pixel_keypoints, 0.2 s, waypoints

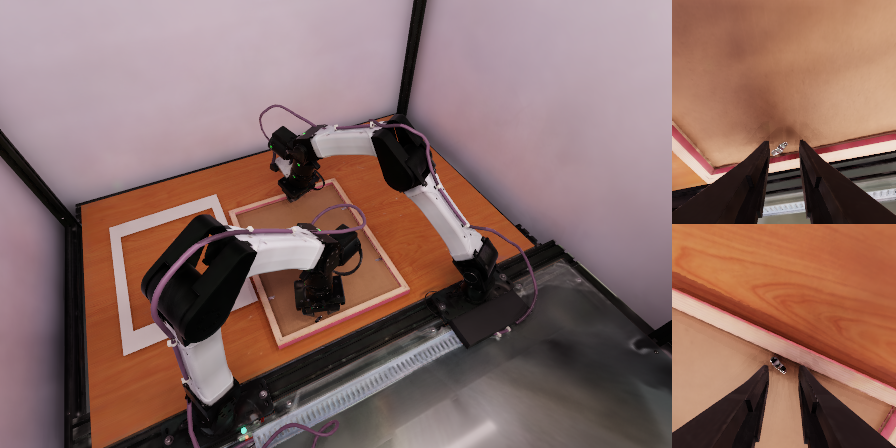R -121 -82 1063, -24 44 86, 67 -56 48, 28. L -35 196 822, 0 65 76, 99 -11 9, 29. Camera 782, 0 -65 -76

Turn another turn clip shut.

R466426503452469500466453505 L483594506495633505471638502
